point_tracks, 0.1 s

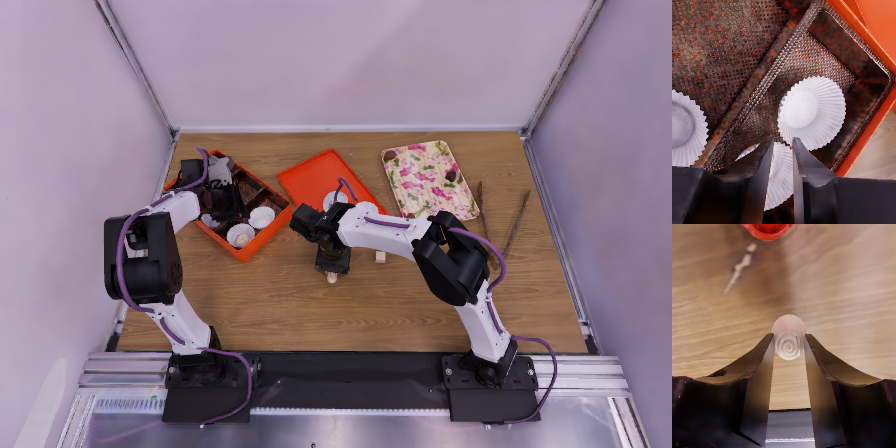R -7 118 996, 4 30 95, 99 15 -9, 26. L -247 -26 1064, 35 -6 94, 93 -10 -35, 17. Camera 952, -2 -53 -85
0: (330.4, 261.3, 0.882)
1: (324.0, 269.8, 0.998)
2: (342.1, 272.7, 0.994)
10: (214.4, 216.4, 0.952)
11: (248.9, 213.6, 1.057)
12: (237.1, 215.1, 1.070)

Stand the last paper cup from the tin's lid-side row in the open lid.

0: (330.0, 265.8, 0.904)
1: (325.9, 274.7, 1.020)
2: (340.7, 276.9, 1.016)
10: (216.8, 217.1, 0.972)
11: (251.6, 210.0, 1.073)
12: (240.1, 210.4, 1.088)
